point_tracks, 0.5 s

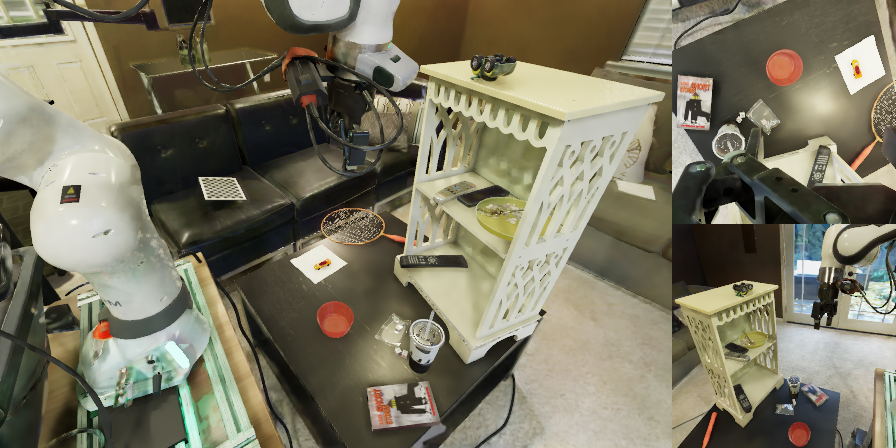R 9 -116 605, -11 67 74, -24 -74 63, 83. Camera 912, -2 -81 -59
0: (350.0, 100.0, 0.517)
1: (348.1, 179.6, 0.572)
2: (334.1, 145.1, 0.638)

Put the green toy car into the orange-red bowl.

0: (382.5, 59.9, 0.526)
1: (390.6, 141.0, 0.581)
2: (357.3, 116.4, 0.641)
